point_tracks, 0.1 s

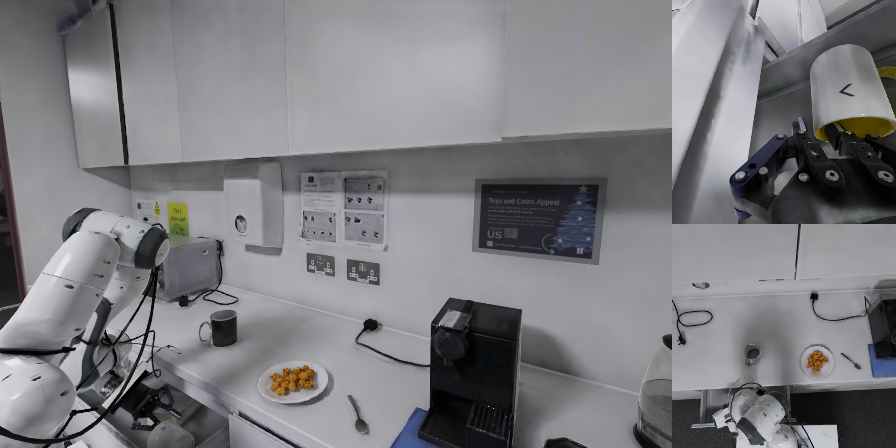R -474 576 960, 84 54 -3, -43 64 -64, 30. Camera 562, -1 -99 -14
0: (139.0, 399.3, 0.964)
1: (179.3, 413.6, 0.976)
2: (166.5, 431.1, 0.944)

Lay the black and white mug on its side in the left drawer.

0: (131.8, 384.5, 0.972)
1: (171.4, 399.5, 0.982)
2: (158.4, 416.1, 0.951)
